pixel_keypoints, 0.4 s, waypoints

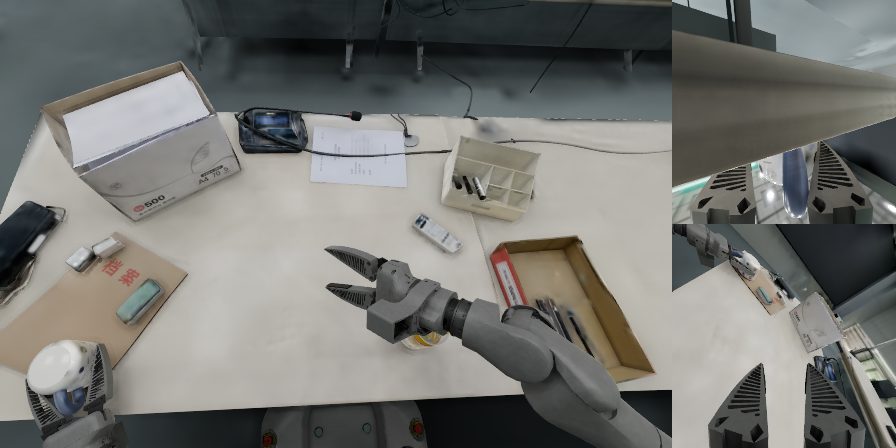R -6 91 596, -75 -20 63, -2 -95 -32, 74. L -556 291 608, -48 -83 28, -87 42 -25, 118. Camera 760, 5 -42 -91

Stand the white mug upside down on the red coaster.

R547596500497599501497533498 L249798502196739502271682503
